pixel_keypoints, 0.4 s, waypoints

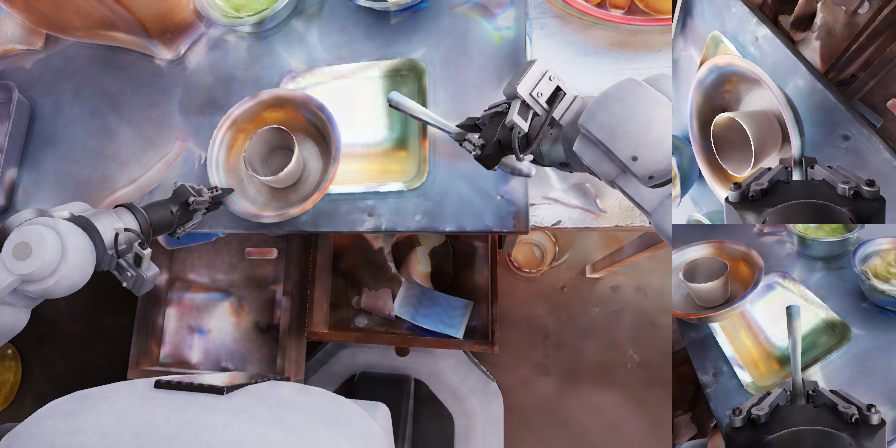R 170 -129 737, -34 -18 92, 56 -83 4, 13. L -174 -49 842, 56 -30 77, -46 67 59, 11. Camera 1059, -25 -22 -94

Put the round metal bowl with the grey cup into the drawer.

R576343629537352611544336610 L262602526325566520328555529
